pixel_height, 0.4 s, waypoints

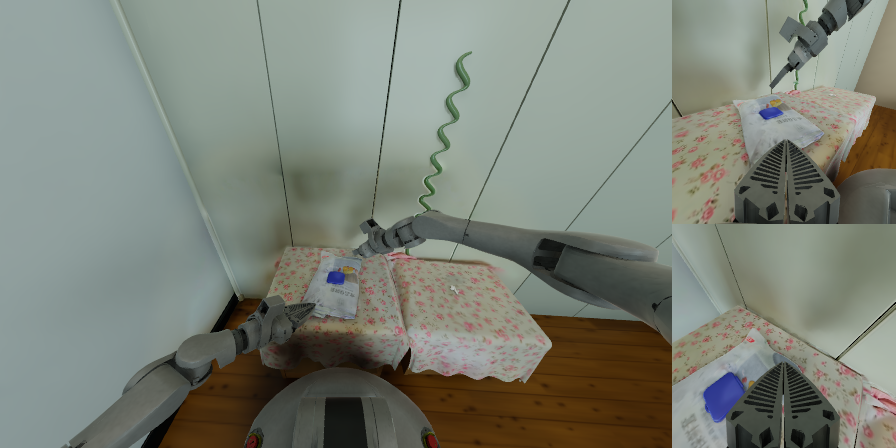R 89 564 643, -39 74 56, 82 0 57, 0. L -77 599 394, 64 42 64, 71 0 -71, 0. Base. Camera 655, 0 54 84, 100 -1 0

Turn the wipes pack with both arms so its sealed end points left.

R352248076495506498500 L312316042500499500500 B500500500
